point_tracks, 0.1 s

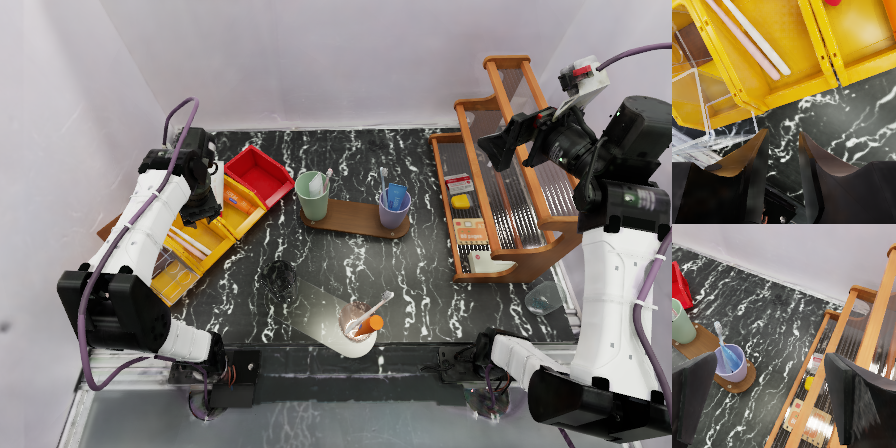R 299 -164 602, -42 -67 62, 90 -38 21, 90. L -311 -12 793, -36 19 91, 85 -32 41, 20. Camera 849, -2 -51 -86
0: (564.3, 169.1, 0.529)
1: (481.7, 140.4, 0.591)
2: (531.9, 120.1, 0.614)
10: (201.0, 206.3, 0.683)
11: (209.4, 216.0, 0.801)
12: (191.8, 221.5, 0.785)

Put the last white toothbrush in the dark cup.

0: (564.3, 169.0, 0.529)
1: (481.5, 140.4, 0.591)
2: (531.9, 119.9, 0.614)
10: (190.9, 185.6, 0.720)
11: (186.4, 206.2, 0.822)
12: (172.5, 214.2, 0.797)
